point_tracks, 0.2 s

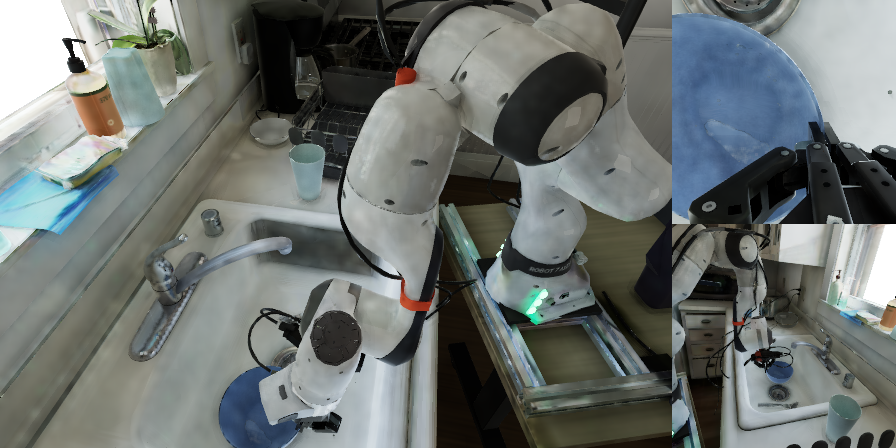R -66 380 748, -19 69 70, 92 38 -12, 4. Camera 660, 0 -73 -69
0: (311.0, 399.8, 0.664)
1: (295.8, 420.7, 0.749)
2: (307.4, 426.4, 0.746)

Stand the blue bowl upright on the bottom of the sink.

0: (311.2, 399.7, 0.666)
1: (286.9, 415.6, 0.754)
2: (317.3, 430.6, 0.746)
